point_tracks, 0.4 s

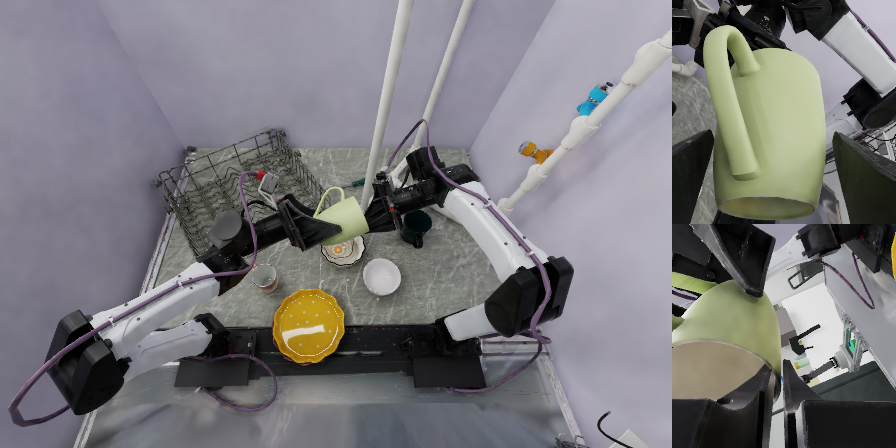R 55 6 633, -94 31 16, 33 65 68, 6. L -10 -3 602, 92 -40 1, 10 21 -97, 89. Camera 855, 2 -52 -86
0: (414.2, 209.6, 0.614)
1: (359.2, 222.9, 0.625)
2: (362.3, 230.4, 0.642)
10: (278.5, 245.3, 0.600)
11: (333.7, 228.2, 0.549)
12: (329.1, 217.7, 0.655)

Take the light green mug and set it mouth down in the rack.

0: (414.2, 209.6, 0.614)
1: (359.5, 223.7, 0.626)
2: (362.0, 229.6, 0.640)
10: (278.5, 245.2, 0.601)
11: (332.4, 225.2, 0.575)
12: (330.0, 219.8, 0.630)
